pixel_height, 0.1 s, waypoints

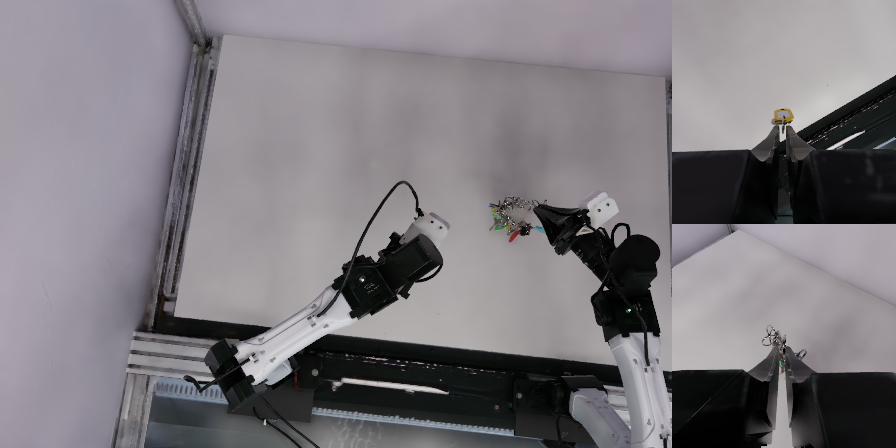R 383 1086 287, -56 19 80, 82 2 57, 1. L 120 1130 184, 36 84 41, 79 -4 -61, 3. Camera 1369, 0 97 23, 100 0 0

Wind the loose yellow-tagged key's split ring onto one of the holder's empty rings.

R518221286501503502499 L397269221499494507497
